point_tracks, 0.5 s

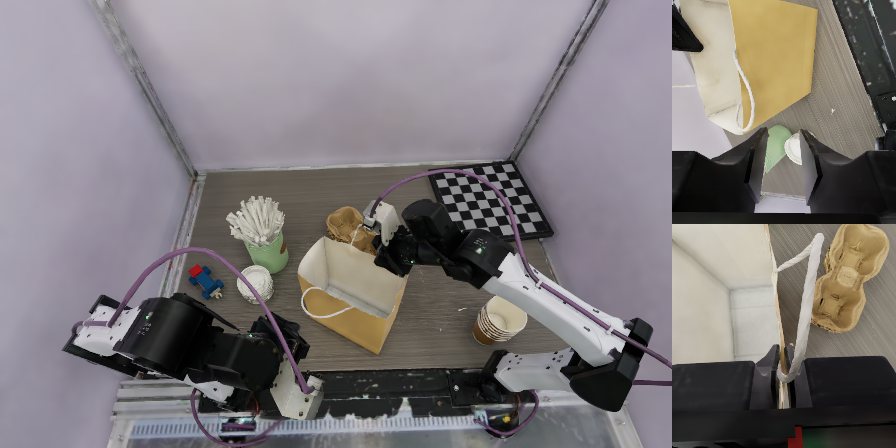R 95 78 766, -64 4 77, 51 -72 46, 6. L -75 196 601, 62 21 76, -38 92 6, 32. Camera 940, -3 -56 -83
0: (424.4, 261.8, 0.674)
1: (376.2, 264.0, 0.760)
2: (381.6, 254.9, 0.772)
10: (233.8, 340.6, 0.510)
11: (286.7, 351.2, 0.602)
12: (298.0, 324.1, 0.599)

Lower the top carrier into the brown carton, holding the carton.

0: (426.2, 263.5, 0.673)
1: (375.7, 271.8, 0.753)
2: (386.4, 253.2, 0.778)
10: (233.8, 340.6, 0.510)
11: (286.8, 350.8, 0.602)
12: (297.8, 324.4, 0.599)
